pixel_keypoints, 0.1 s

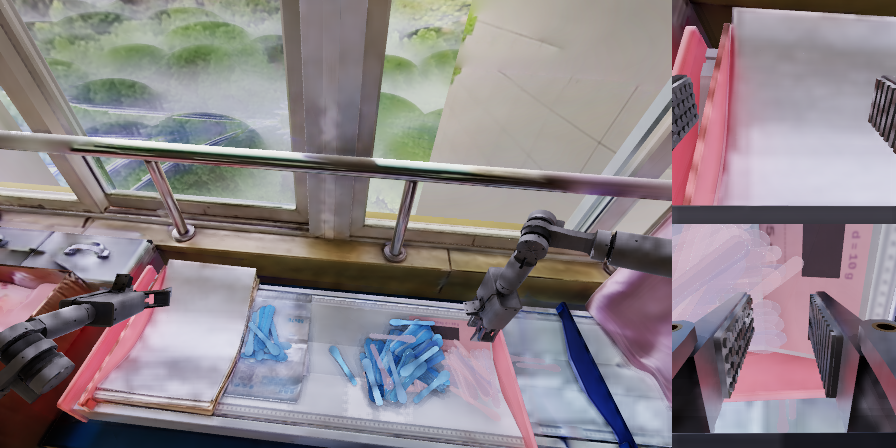R 344 263 791, 1 69 73, 9 -72 68, 29. L -437 158 756, 0 0 100, 100 5 0, 81. Base. Camera 808, 3 -72 -69

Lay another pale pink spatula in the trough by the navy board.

R649621500635674497631641503 L282617500 B500500500
